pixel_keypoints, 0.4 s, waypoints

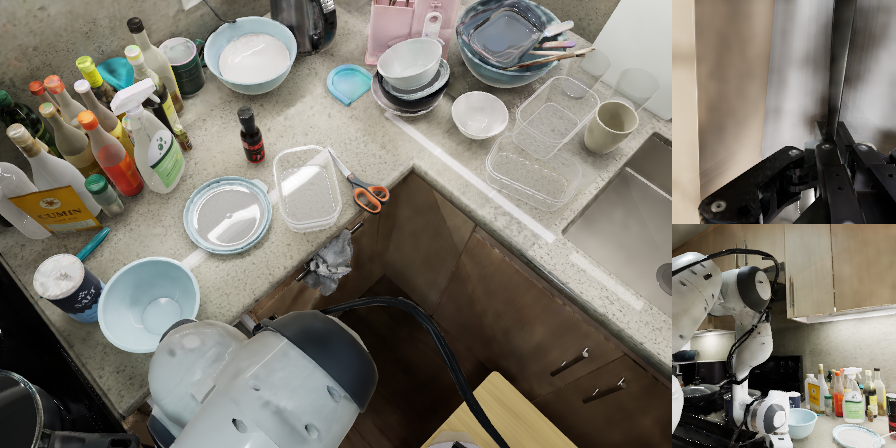R -175 370 1061, 18 58 79, -75 -44 49, 8. Camera 1000, 0 -47 -88

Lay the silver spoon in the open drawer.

R394742498418776500411767496
